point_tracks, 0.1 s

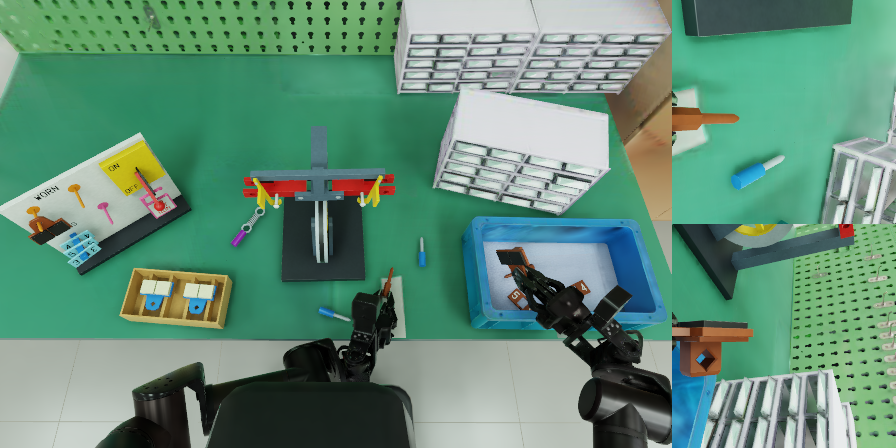R 380 102 878, -58 -65 49, 81 -45 37, 5. L 111 171 980, 35 -52 78, 94 17 -31, 15. Camera 990, 0 -43 -90
0: (570.7, 317.9, 0.819)
1: (516.9, 276.8, 0.873)
2: (524.8, 270.8, 0.883)
10: (369.3, 336.4, 0.886)
11: (391.6, 300.3, 0.974)
12: (377.0, 297.0, 0.985)

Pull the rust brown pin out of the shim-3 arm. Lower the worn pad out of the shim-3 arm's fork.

0: (574.3, 319.5, 0.817)
1: (521.8, 276.7, 0.870)
2: (526.4, 274.0, 0.883)
10: (369.1, 338.1, 0.892)
11: (388.2, 301.4, 0.984)
12: (379.7, 299.5, 0.990)
